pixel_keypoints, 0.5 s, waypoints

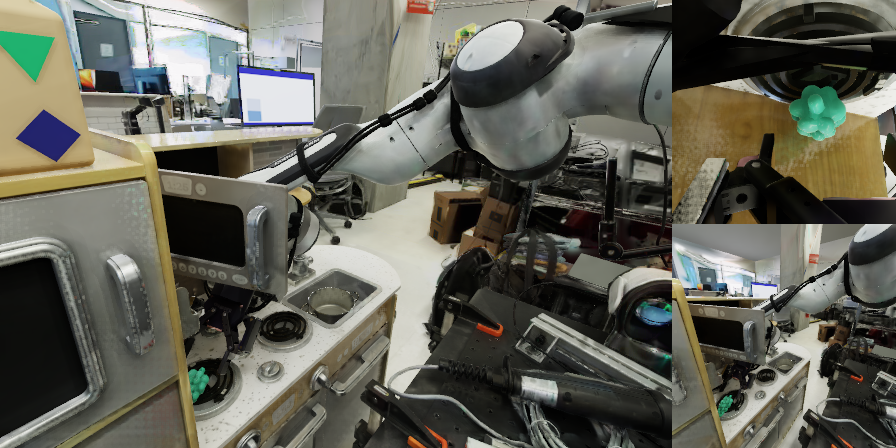R -232 243 563, -31 88 -35, 94 22 -27, 75. Camera 511, 5 -93 -36

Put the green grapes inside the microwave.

R389639492337728492380756493
